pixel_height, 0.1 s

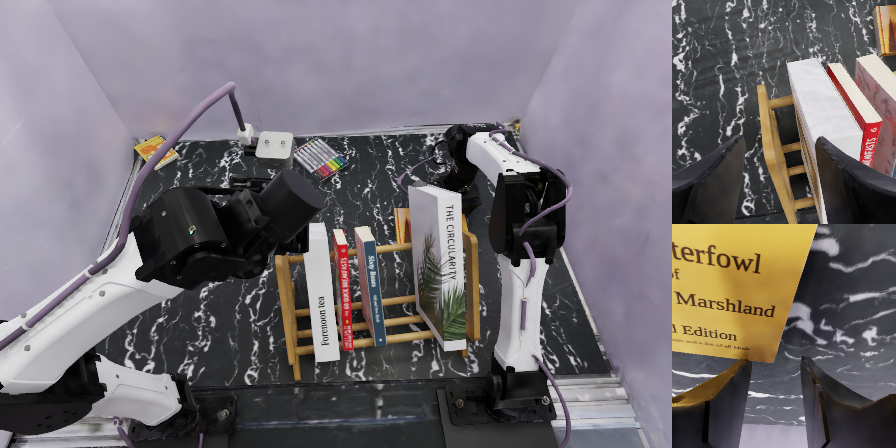R 310 803 591, 1 100 3, -20 -2 98, 34. L -92 492 333, 7 58 81, 100 0 -8, 50. Camera 830, -1 83 56, 100 2 0

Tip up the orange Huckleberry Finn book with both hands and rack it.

R457210014497496503499 L280222338500500500499
